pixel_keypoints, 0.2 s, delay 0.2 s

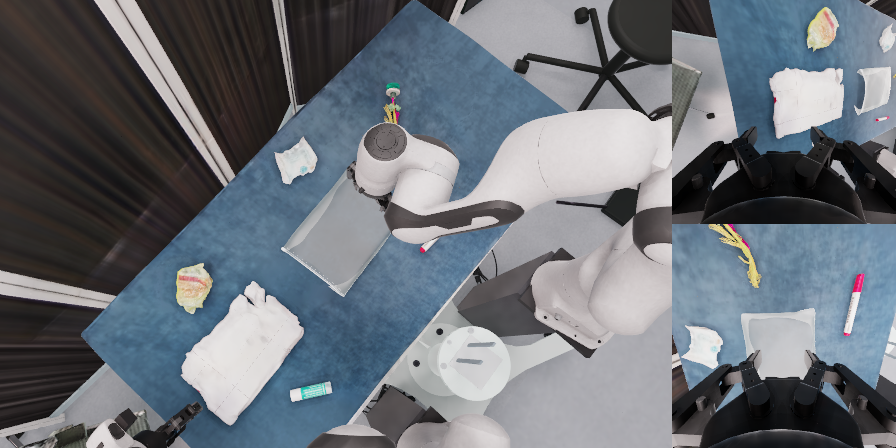R 81 -63 1132, 0 22 98, 75 65 -14, 67. L -311 405 1017, 28 -10 95, 64 -72 -26, 83. Camera 1210, 0 -25 -97

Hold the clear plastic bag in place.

R541433493520439495555482491 L309843499362774500333824499
